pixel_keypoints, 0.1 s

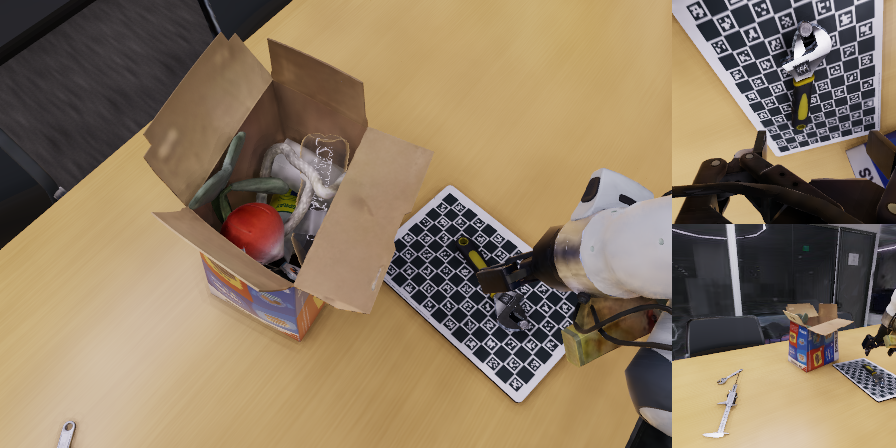R 234 54 777, -18 12 98, -92 33 -21, 88. Camera 815, 0 -52 -86

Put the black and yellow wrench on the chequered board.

R726543495711532496641574497
